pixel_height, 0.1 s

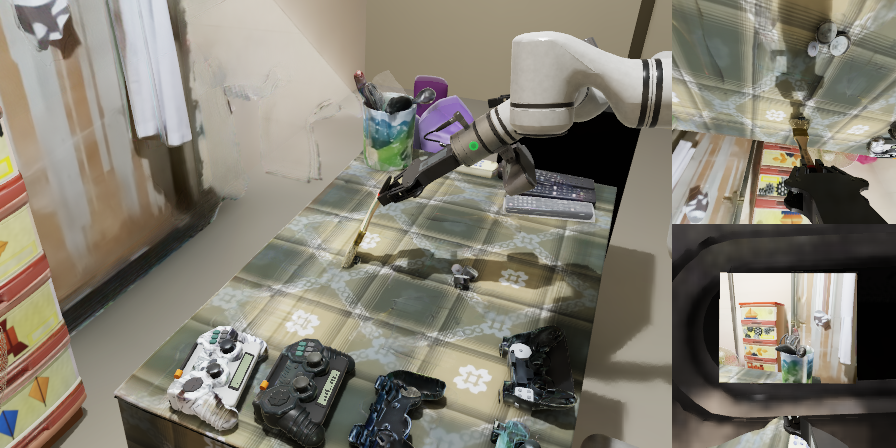R 339 489 1266, -94 27 19, 20 0 98, 66. L 86 494 898, -75 63 20, -23 4 -97, 19. Camera 634, 0 52 85, 100 0 0

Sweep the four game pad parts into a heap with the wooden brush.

L410198140499500495481
